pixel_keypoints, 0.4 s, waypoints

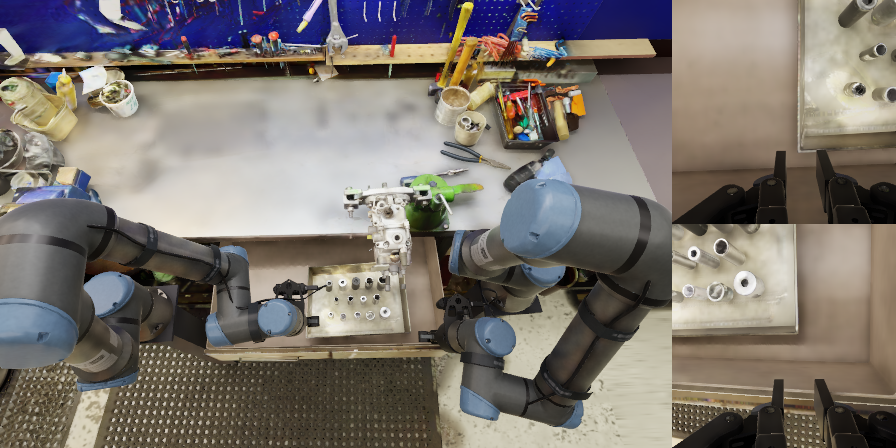R 257 313 1036, -21 28 93, 98 8 20, 22. L -105 284 1075, 6 29 96, 100 -4 -5, 22. Camera 1069, -1 -44 -90

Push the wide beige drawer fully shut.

R614668500586668501598669499 L460690456471687463458688460
